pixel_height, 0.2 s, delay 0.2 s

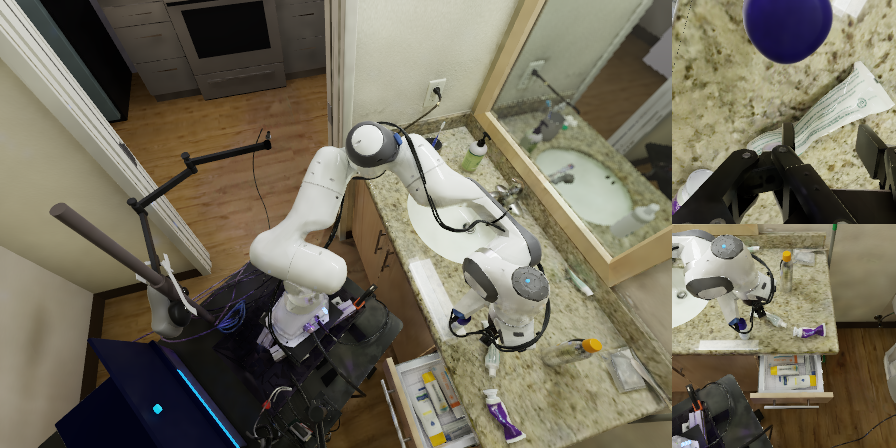R 445 919 206, 18 98 -5, 75 -10 65, 50. Camera 996, 0 85 53, 100 0 0

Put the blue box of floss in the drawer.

R521318093501483509526
